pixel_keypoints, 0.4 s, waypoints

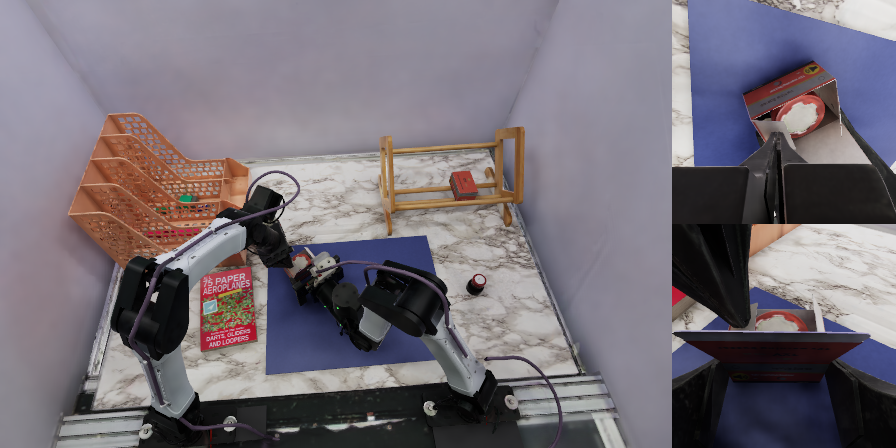R -76 123 1003, -62 -62 49, 78 -54 30, 82. L -121 95 984, 26 27 93, 88 -47 -11, 0. Camera 934, -2 -56 -83

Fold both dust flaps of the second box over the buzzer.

R499622500456589502483559498 L434544508456555508450560508
